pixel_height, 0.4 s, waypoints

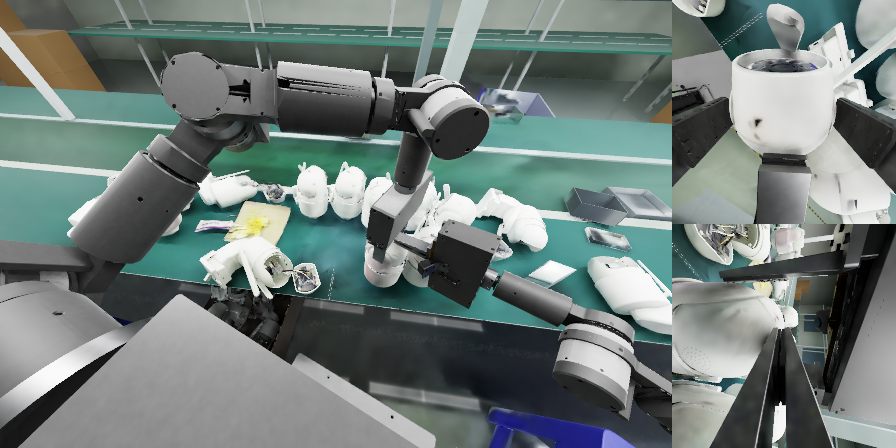R 142 382 301, -72 19 66, -14 -98 13, 0. L 122 413 316, 0 100 0, 61 0 79, 86. Base. Head 27 48. Camera 586, 0 74 67, 100 0 0

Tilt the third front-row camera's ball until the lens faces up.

R406244197498500500500 L390242174501498499459 B500500500 E499500
